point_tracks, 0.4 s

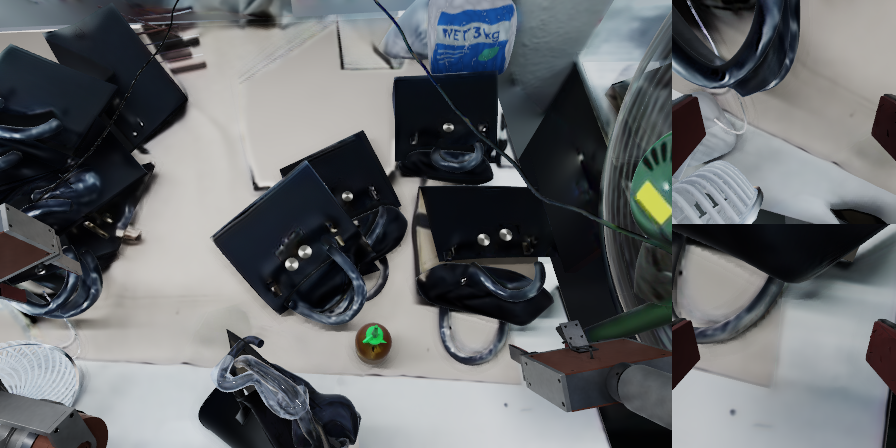R 325 195 605, -7 7 100, 99 -14 8, 84. L -457 90 608, 10 41 91, 88 -47 12, 84. Camera 730, -5 -45 -89
0: (601.1, 372.4, 0.485)
1: (511.8, 354.0, 0.601)
2: (574.5, 343.0, 0.609)
10: (-26.1, 255.3, 0.499)
11: (77.5, 265.2, 0.614)
12: (13.7, 297.1, 0.602)

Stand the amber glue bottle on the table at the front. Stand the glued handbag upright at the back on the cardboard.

0: (533.8, 395.7, 0.508)
1: (443.2, 373.0, 0.599)
2: (490.4, 335.7, 0.631)
10: (0.6, 262.7, 0.485)
11: (109.6, 280.6, 0.581)
12: (54.3, 285.2, 0.605)
